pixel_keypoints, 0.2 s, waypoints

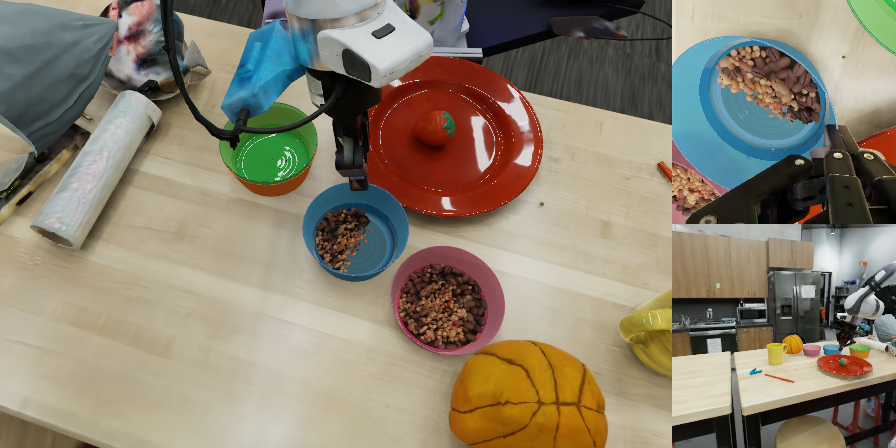R 26 -51 572, 12 67 73, 8 -74 67, 2. Camera 540, 0 -45 -89

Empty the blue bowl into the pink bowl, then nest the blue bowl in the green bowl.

R512260438523414450523398446
